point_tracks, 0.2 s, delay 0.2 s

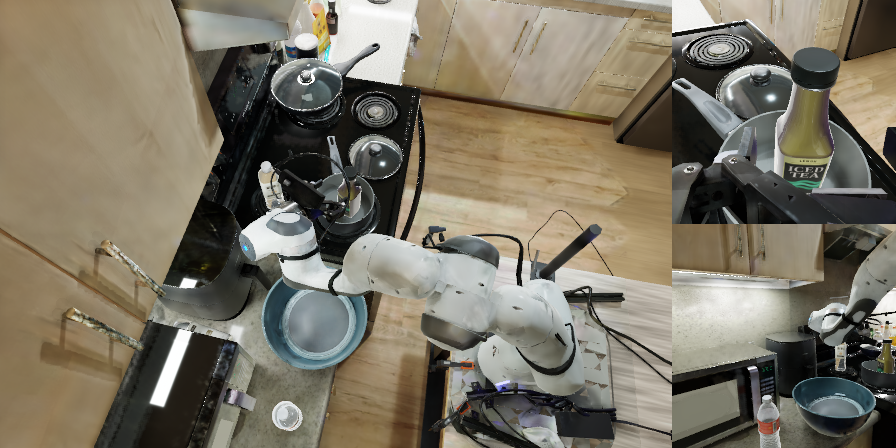R -4 -96 1257, 59 -45 67, 77 55 -32, 88. Camera 1290, -1 -45 -89
0: (307.7, 208.1, 1.176)
1: (320.1, 180.6, 1.274)
2: (349.2, 200.2, 1.239)

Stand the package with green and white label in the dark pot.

done
